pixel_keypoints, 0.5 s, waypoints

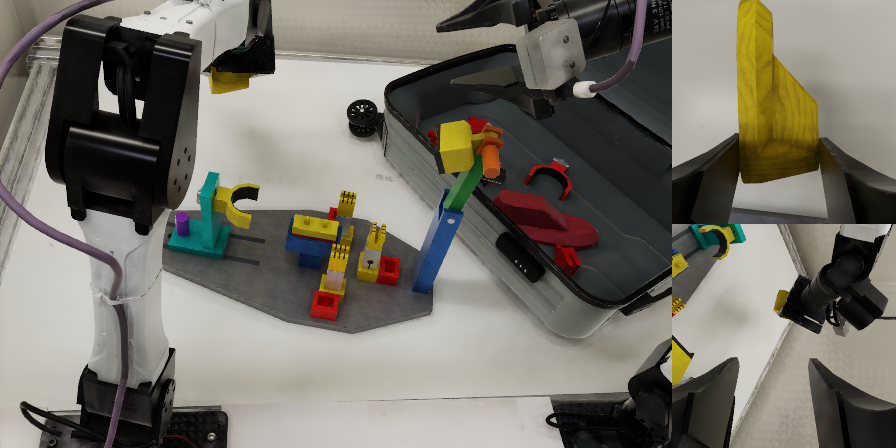R 119 -165 591, -93 22 30, -35 -82 -45, 53. L -154 -227 869, -26 -15 95, 97 -7 25, 54. Camera 710, 13 -64 -76

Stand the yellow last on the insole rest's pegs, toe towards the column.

R737198499620312497600202495 L437207299490242309464244345
